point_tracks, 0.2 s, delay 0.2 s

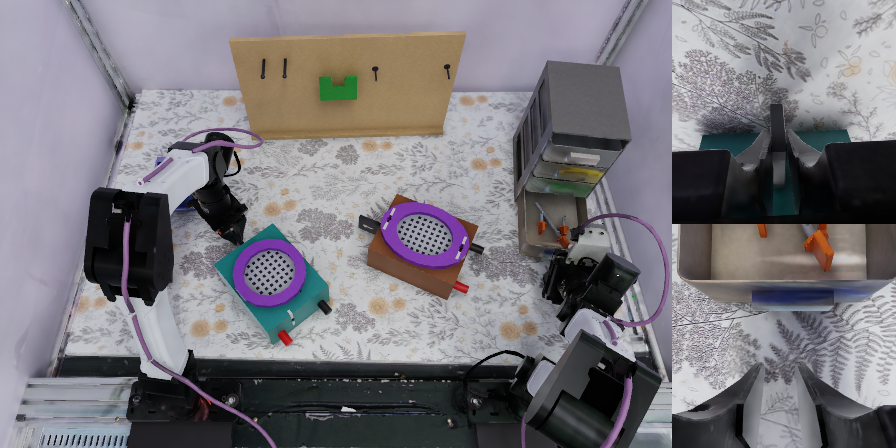R 437 106 1010, 10 -39 92, 99 12 -5, 24. L -213 26 1057, -2 45 89, 75 -58 31, 10. Camera 972, -2 -50 -87
0: (574.0, 309.4, 0.900)
1: (542.7, 275.4, 1.011)
2: (565.2, 278.2, 1.009)
10: (224.1, 208.9, 0.950)
11: (240.3, 231.9, 1.061)
12: (228.5, 240.5, 1.052)

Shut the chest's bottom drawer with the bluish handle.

0: (576.3, 306.0, 0.898)
1: (547.8, 270.4, 1.007)
2: (571.1, 273.7, 1.003)
10: (224.2, 208.9, 0.950)
11: (238.3, 233.4, 1.060)
12: (230.5, 239.0, 1.054)
